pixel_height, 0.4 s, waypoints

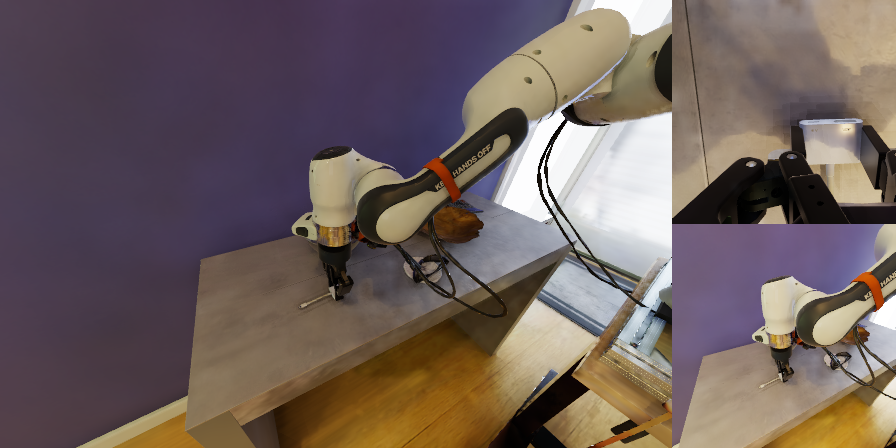R -4 439 380, 1 100 -1, 41 -1 -91, 37. Camera 458, 0 54 84, 100 1 0

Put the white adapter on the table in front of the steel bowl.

R335290018500500501463
